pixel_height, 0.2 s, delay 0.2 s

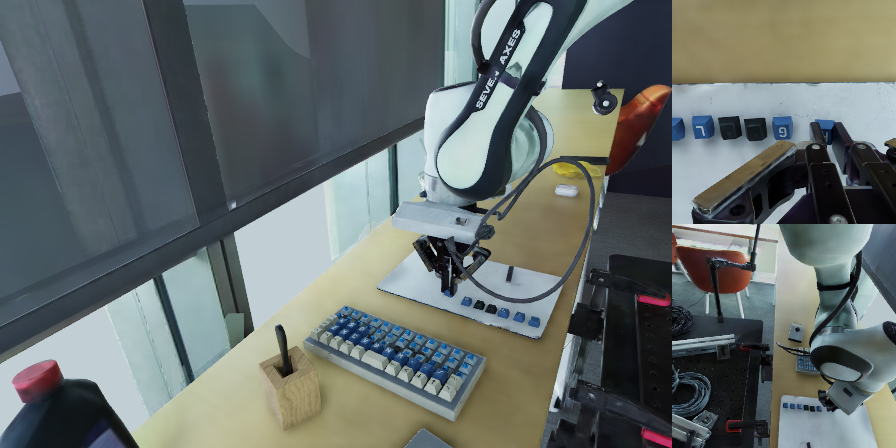R 167 420 622, 0 100 0, -80 0 60, 14. Camera 450, -4 41 91, 100 9 0

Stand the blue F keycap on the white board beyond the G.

R449289023500500500487
